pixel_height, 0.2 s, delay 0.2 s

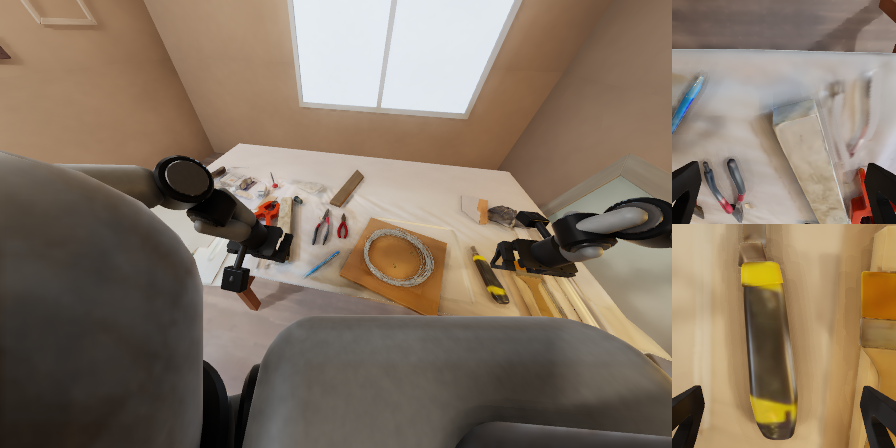R 453 417 257, 4 96 27, 99 0 -15, 83. L -163 390 277, 6 97 25, -98 1 21, 89. Base. Camera 502, 0 72 70, 100 -1 0

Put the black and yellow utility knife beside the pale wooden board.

R554273123500500500506 L270253112500500500501 B500500500
